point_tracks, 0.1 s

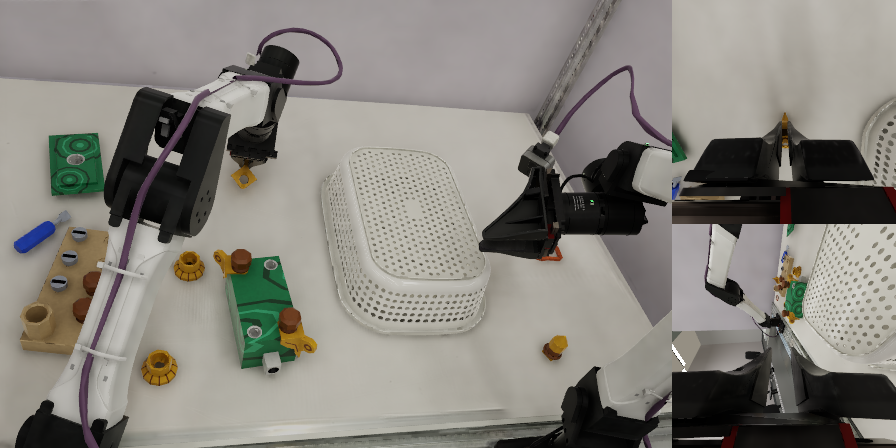R 204 15 803, -99 -1 11, 9 51 86, 31. L -154 -113 1037, -23 8 97, 97 15 22, 8. Camera 731, 19 -68 -71
0: (583.1, 236.5, 0.790)
1: (491.9, 226.0, 0.781)
2: (487.0, 244.7, 0.825)
10: (253.2, 143.7, 0.920)
11: (254.4, 159.6, 1.040)
12: (238.3, 156.9, 1.034)

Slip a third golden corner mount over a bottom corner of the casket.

0: (583.1, 236.7, 0.790)
1: (491.9, 226.2, 0.781)
2: (487.0, 245.0, 0.825)
10: (271.5, 148.8, 0.840)
11: (270.4, 190.0, 0.948)
12: (258.4, 185.4, 0.947)
